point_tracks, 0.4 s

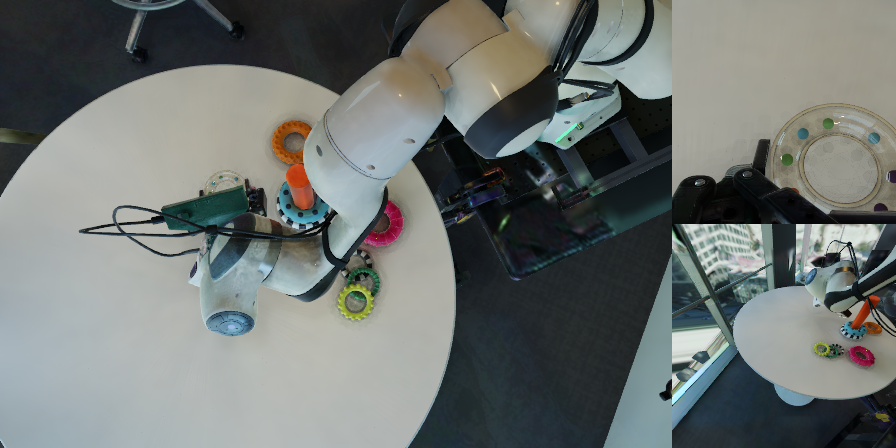R -211 -69 1074, -17 -63 76, 97 -25 1, 83. Camera 1066, 0 -20 -98
0: (226.8, 227.9, 0.983)
1: (198.8, 194.7, 1.074)
2: (251.4, 181.3, 1.075)

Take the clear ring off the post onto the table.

0: (226.4, 229.3, 0.995)
1: (207.2, 194.2, 1.084)
2: (239.0, 186.2, 1.087)
